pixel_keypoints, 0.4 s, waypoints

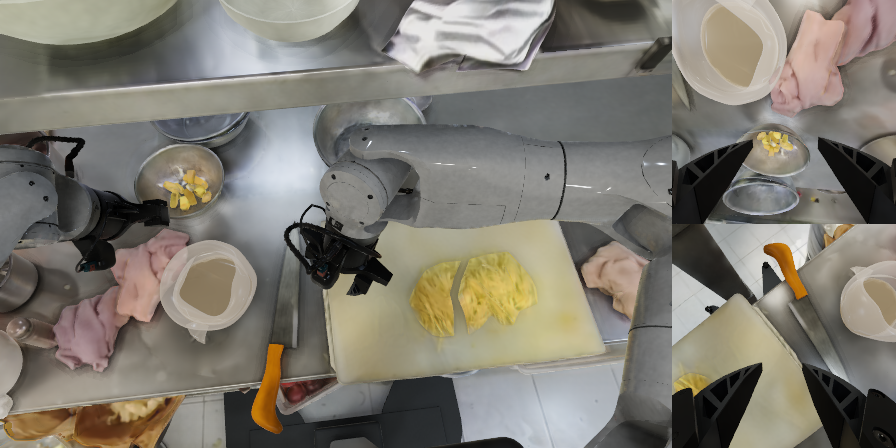R 5 88 677, -15 59 79, -84 -50 22, 48. L -333 -4 703, 5 8 100, -99 12 4, 89. Camera 773, 0 -42 -91

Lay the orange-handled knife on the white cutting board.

R426625459454675478416667462 L261485500272502500337491500
